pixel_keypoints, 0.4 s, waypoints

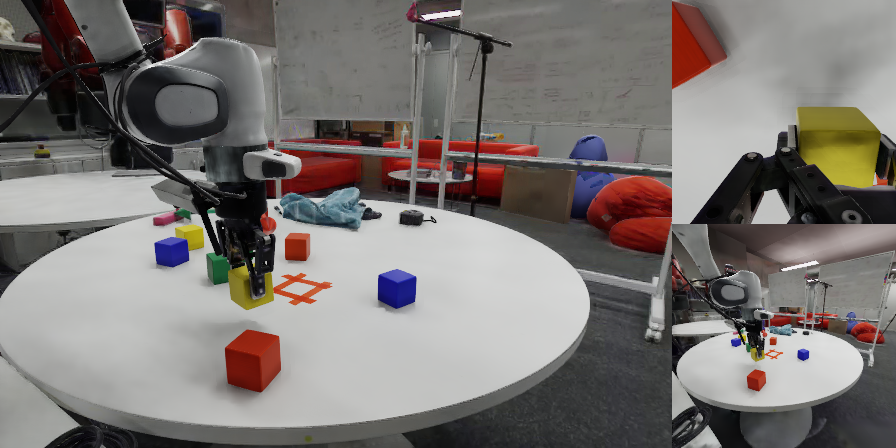R -134 95 631, 2 96 27, -65 -19 73, 51. Camera 322, 0 -96 -26

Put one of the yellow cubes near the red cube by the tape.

R428490497438609522425600470
